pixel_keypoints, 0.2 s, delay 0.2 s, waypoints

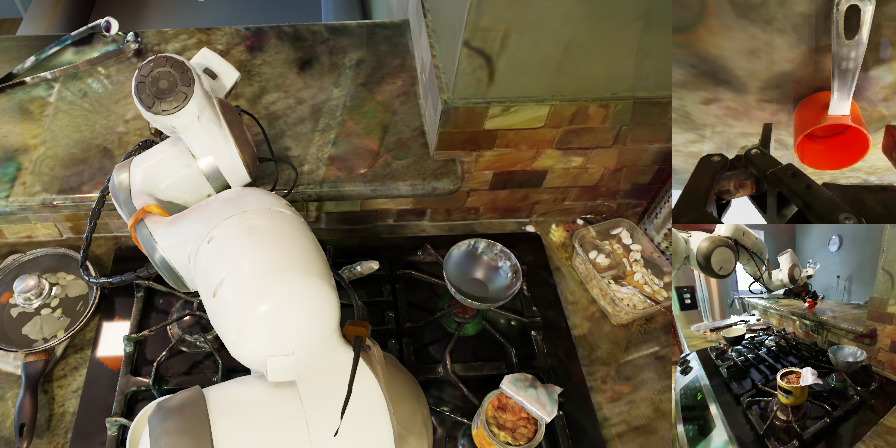R -226 -162 973, -10 -2 99, -99 14 -10, 80. Camera 873, -1 -61 -79

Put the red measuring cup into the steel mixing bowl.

R358339505385352503350359507
